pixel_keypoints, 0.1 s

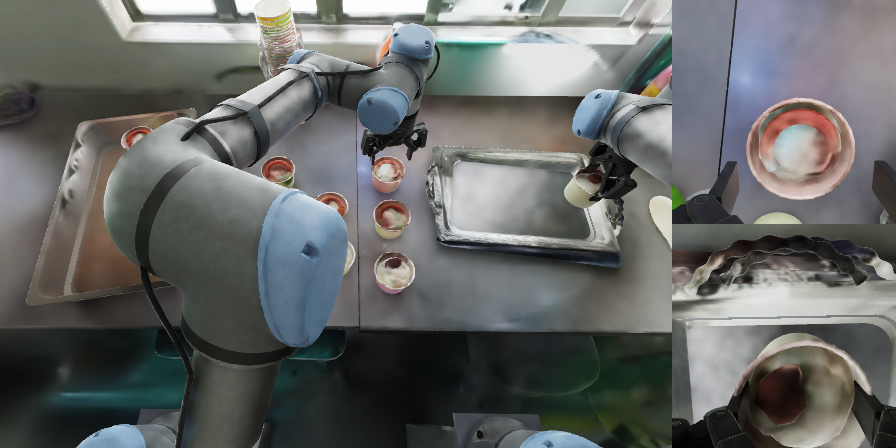R 597 -89 791, 1 49 87, -11 87 -49, 69. L 135 -159 842, 1 49 87, 99 -14 7, 88. Camera 748, -1 -49 -87

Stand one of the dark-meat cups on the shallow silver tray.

R788395506746421508756471504 L561355507574403506533411506
